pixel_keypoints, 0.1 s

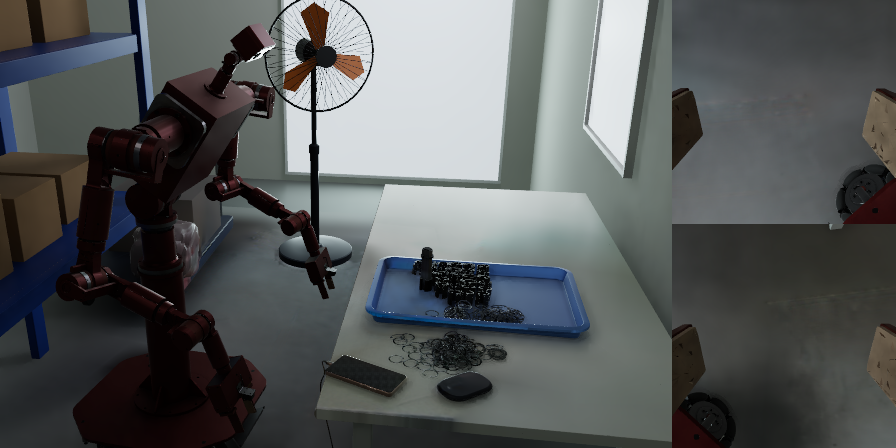R -233 495 1793, 33 91 26, -26 35 -90, 74. L -29 238 2521, 31 92 25, -25 33 -91, 74. Base. Camera 846, 0 -94 -34

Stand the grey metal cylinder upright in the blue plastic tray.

R392729500416773500402806500 L481554500488607500495591500 B509505511
